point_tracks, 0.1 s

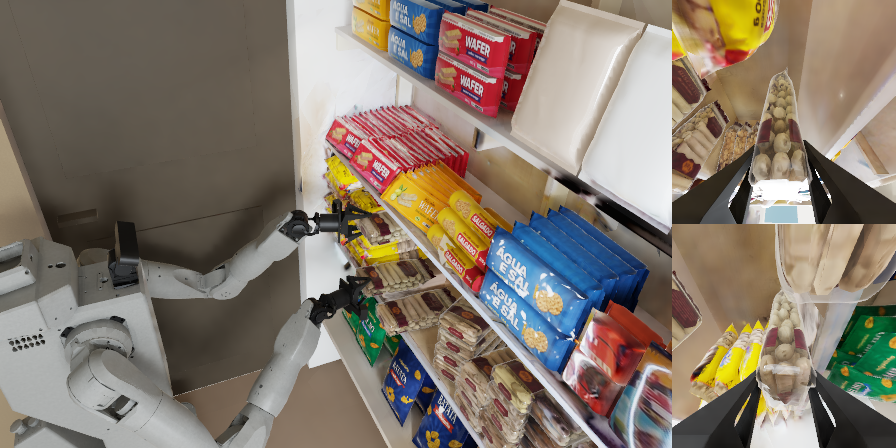R 100 201 1722, 81 -29 51, -5 84 55, 50. L 95 -5 1608, 100 -2 5, 1 -83 -56, 50. Camera 1185, 0 -83 -56
0: (337.0, 300.0, 1.661)
1: (367.9, 278.0, 1.703)
2: (366.2, 294.7, 1.741)
10: (327.9, 223.0, 1.602)
11: (368.2, 212.5, 1.588)
12: (367.1, 231.8, 1.628)

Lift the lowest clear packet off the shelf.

0: (341.4, 295.9, 1.606)
1: (372.8, 273.0, 1.647)
2: (371.9, 288.3, 1.682)
10: (327.8, 223.0, 1.602)
11: (368.1, 213.4, 1.591)
12: (367.1, 230.8, 1.626)
